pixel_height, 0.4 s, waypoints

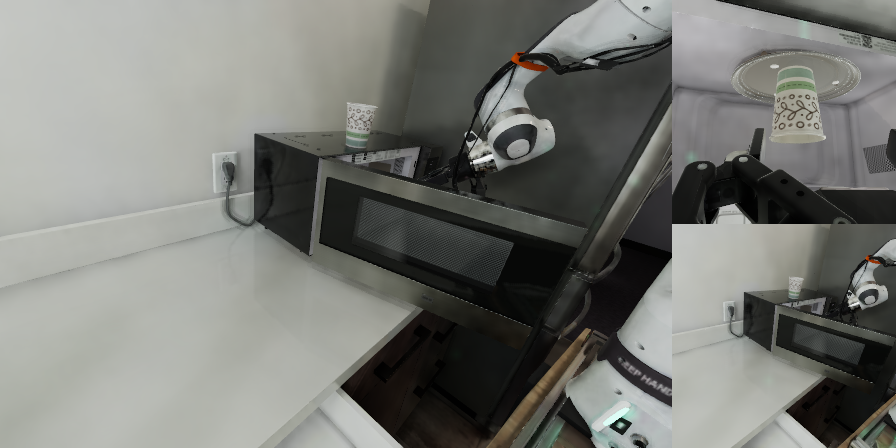R 264 236 836, -73 59 34, -43 0 -90, 88. Camera 449, 5 42 91, 99 -12 0

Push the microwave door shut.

R417176254492502484456
